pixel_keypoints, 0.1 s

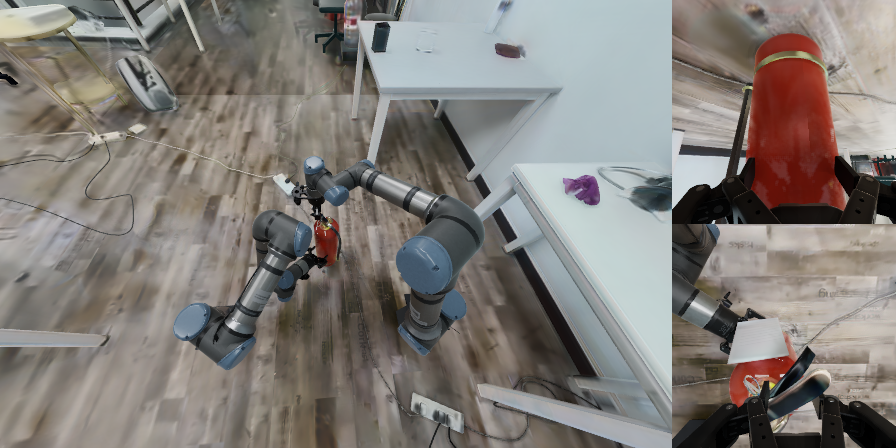R -87 -47 980, -3 52 85, -6 -85 52, 50. L -87 160 1181, 49 -32 81, -81 -52 28, 88. Camera 1287, 3 -52 -86

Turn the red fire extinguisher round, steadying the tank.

R480464496482495501480480492 L476559494478535494494548500
